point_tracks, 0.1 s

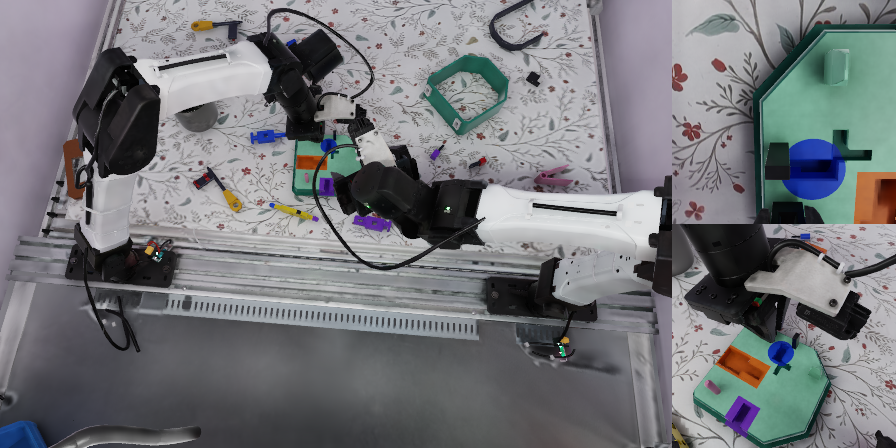R 42 -100 764, -38 -51 77, 88 -45 14, 93. L -37 -181 901, 26 30 92, -4 95 -30, 16. Camera 854, 1 -31 -95
0: (394.2, 197.7, 0.671)
1: (331.2, 179.8, 0.756)
2: (388.9, 151.3, 0.772)
10: (297.5, 101.5, 0.791)
11: (317.3, 142.4, 0.895)
12: (318.2, 126.5, 0.906)

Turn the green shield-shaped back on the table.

0: (394.3, 197.6, 0.671)
1: (331.2, 179.8, 0.756)
2: (388.9, 151.3, 0.772)
10: (298.4, 103.4, 0.798)
11: (317.1, 140.7, 0.905)
12: (317.6, 131.9, 0.911)
